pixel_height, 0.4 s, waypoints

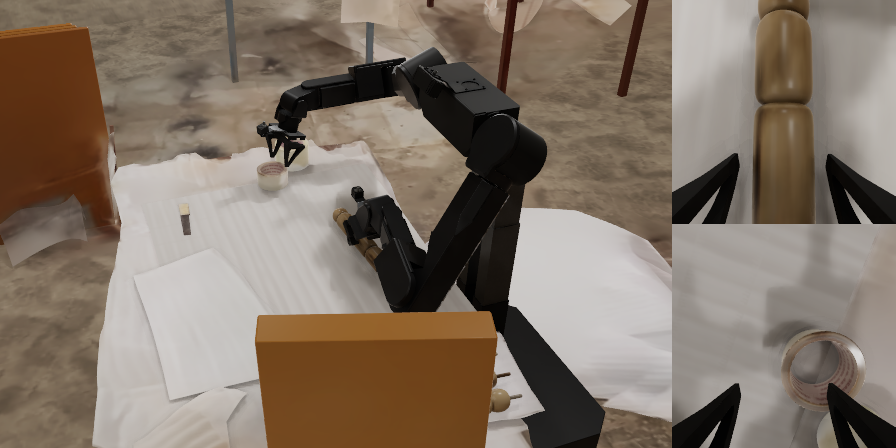R -162 1132 1993, -25 95 -20, -65 -1 76, 67. L 69 1202 1692, -21 86 47, 91 0 42, 69. Camera 1239, 0 56 83, 100 0 0

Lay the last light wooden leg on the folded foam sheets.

R280158107500500500501 L363241032498499500501
